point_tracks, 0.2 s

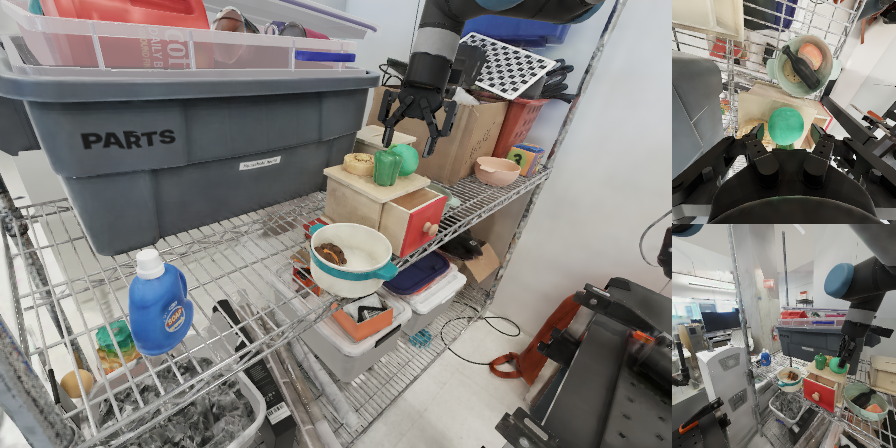R 134 -145 624, -22 93 29, 84 33 -43, 72. Camera 345, 9 -85 -51
0: (425.7, 80.5, 0.589)
1: (385.0, 142.0, 0.644)
2: (429.9, 153.2, 0.604)

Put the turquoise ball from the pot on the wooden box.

0: (432.5, 48.8, 0.563)
1: (389.3, 115.4, 0.619)
2: (436.5, 125.6, 0.579)
